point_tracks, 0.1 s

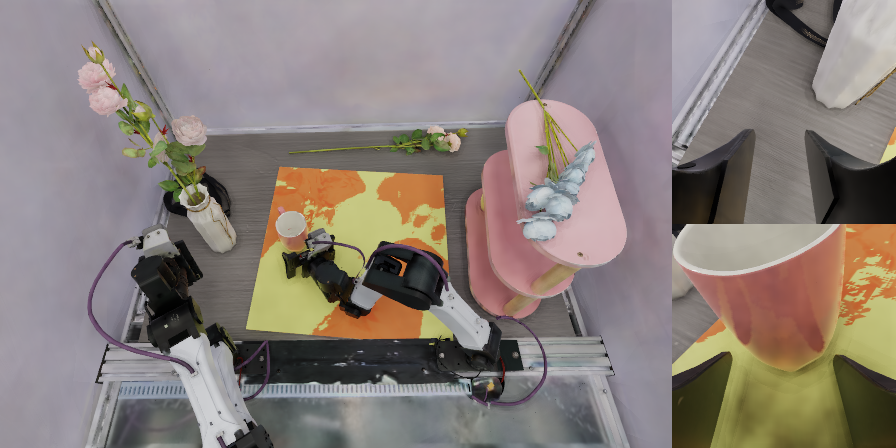R -103 69 1027, -54 -67 51, 84 -37 40, 85. L -370 90 861, -38 -49 78, 90 -39 19, 40. Camera 955, -3 -49 -87
0: (321.6, 281.0, 0.966)
1: (282.3, 256.5, 1.006)
2: (315.4, 241.5, 1.049)
10: (180.1, 295.4, 0.767)
11: (190.4, 257.2, 0.867)
12: (165.1, 267.6, 0.855)

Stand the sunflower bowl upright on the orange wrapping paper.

0: (333.2, 285.0, 0.928)
1: (293.9, 259.0, 0.979)
2: (328.9, 244.3, 1.015)
10: (180.2, 295.5, 0.767)
11: (190.5, 257.3, 0.867)
12: (165.0, 267.8, 0.855)
